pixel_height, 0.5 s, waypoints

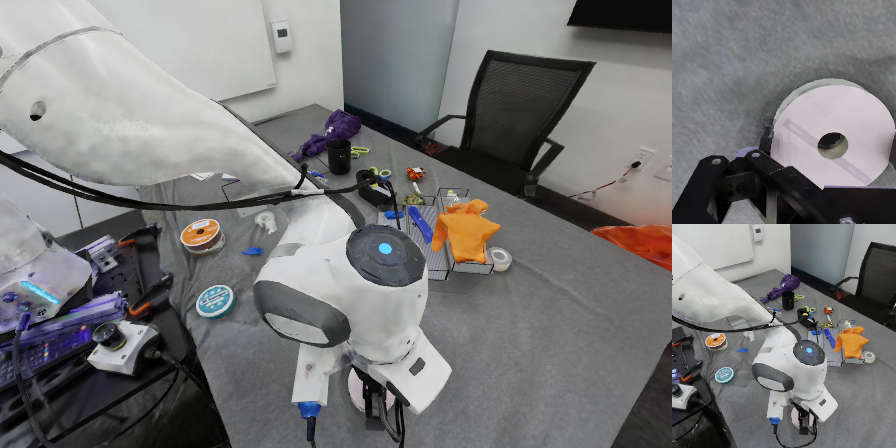R 33 526 163, 0 100 0, 8 0 100, 81. Camera 537, -4 68 74, 100 6 0

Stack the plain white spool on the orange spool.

R362358089500500500460
